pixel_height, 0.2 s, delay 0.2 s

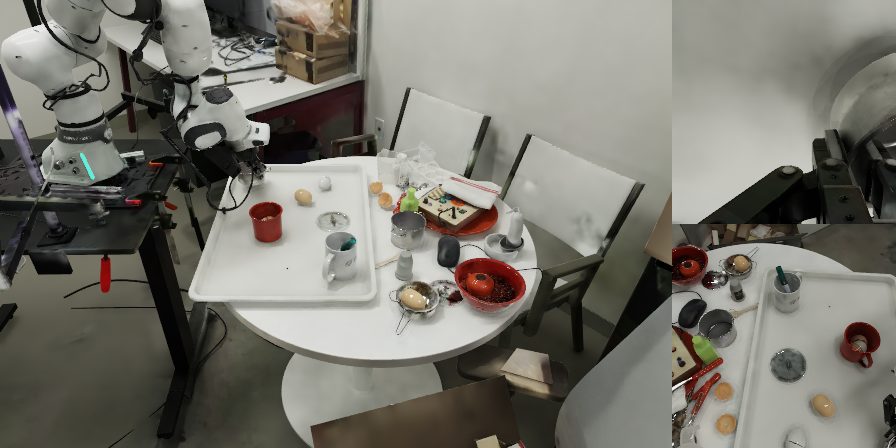R -244 763 1320, 16 91 38, -69 -17 70, 11. Camera 828, 0 59 81, 100 0 0

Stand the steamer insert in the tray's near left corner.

R265179047502497496489
